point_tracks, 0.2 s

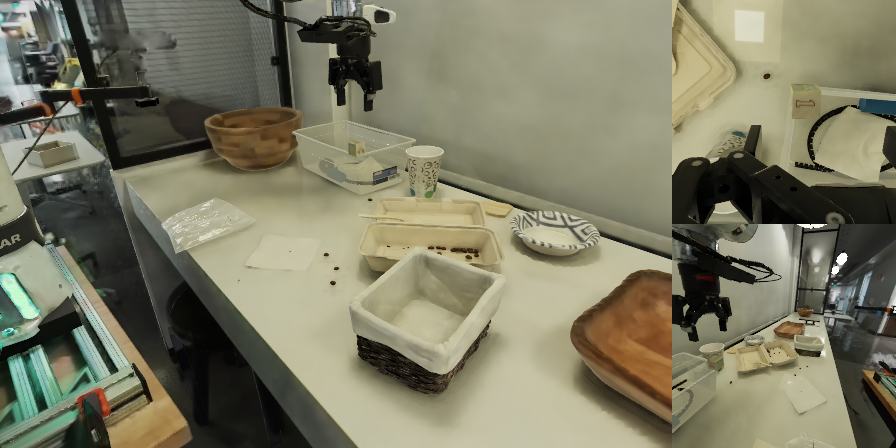R 42 -264 935, 4 89 46, -64 -33 69, 88. Camera 413, -5 -89 -45
0: (353.5, 51.8, 0.880)
1: (371.1, 112.0, 0.898)
2: (339.3, 105.5, 0.973)

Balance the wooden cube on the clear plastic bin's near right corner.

0: (354.7, 51.6, 0.881)
1: (372.6, 111.5, 0.897)
2: (340.5, 105.7, 0.973)
